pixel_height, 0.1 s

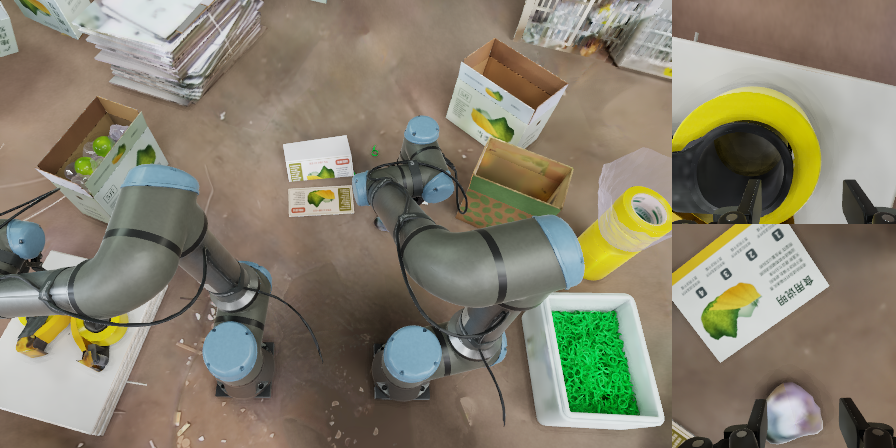R 187 1166 692, 0 100 1, 69 0 -72, 51. L -747 1107 417, 0 100 0, 2 0 100, 54. Camera 1269, -1 89 46, 100 1 0

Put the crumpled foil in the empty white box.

R392212062499499501501 L039283162500500500499
